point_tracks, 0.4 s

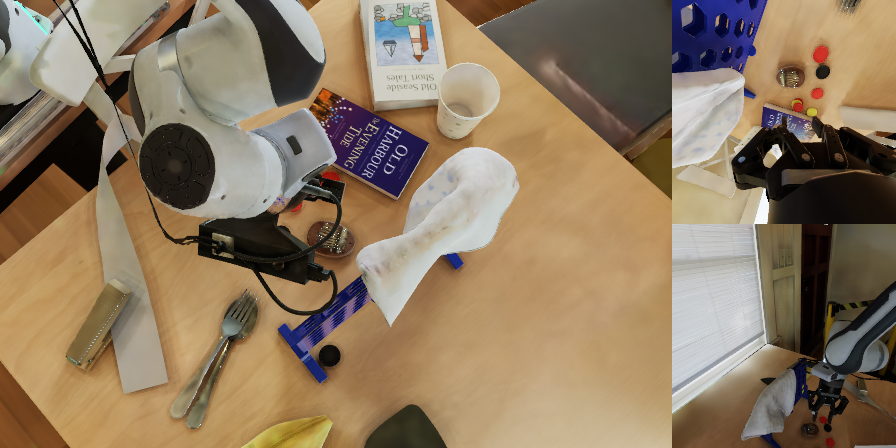R -32 -51 848, 29 0 96, -93 -22 28, 50. Camera 941, 0 -26 -97
0: (278.1, 180.5, 0.733)
1: (336.5, 191.5, 0.838)
2: (288.3, 180.7, 0.858)

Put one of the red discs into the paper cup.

0: (288.7, 190.2, 0.794)
1: (345.9, 185.3, 0.895)
2: (303.6, 164.7, 0.911)
